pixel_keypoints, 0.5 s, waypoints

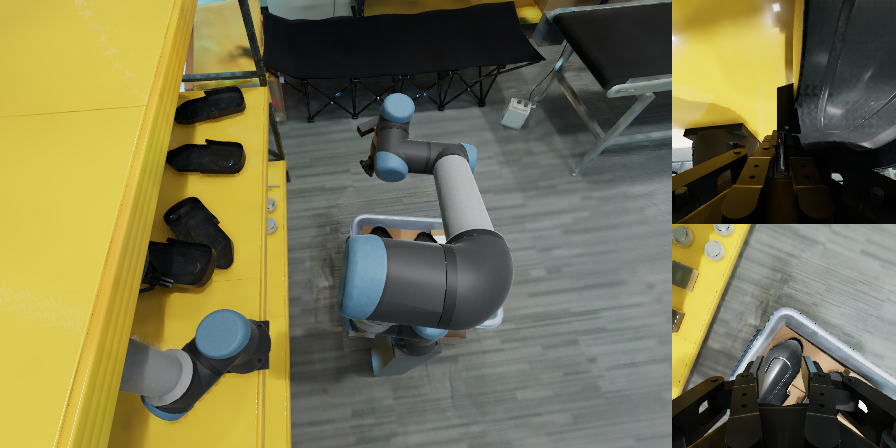R 126 -170 1042, -6 34 94, 88 -44 21, 34. L -499 170 981, 72 40 56, 12 -87 47, 4. Camera 1044, -2 -48 -88

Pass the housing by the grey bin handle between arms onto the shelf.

R548387500532425499549412501 L282641459330642469329650473
